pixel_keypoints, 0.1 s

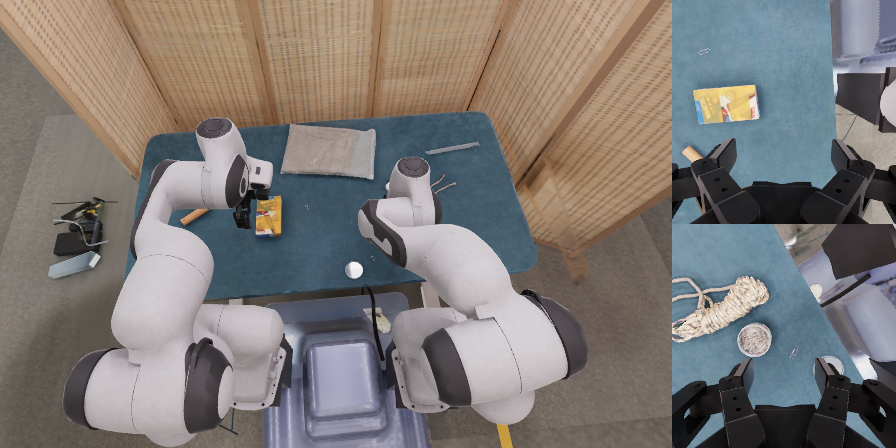R 174 28 1140, 1 47 88, -46 78 -42, 55. L -231 -34 1047, 2 48 88, -3 88 -48, 85. Camera 1217, -1 -45 -89

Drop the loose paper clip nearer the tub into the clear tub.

R557492525558508520546533526
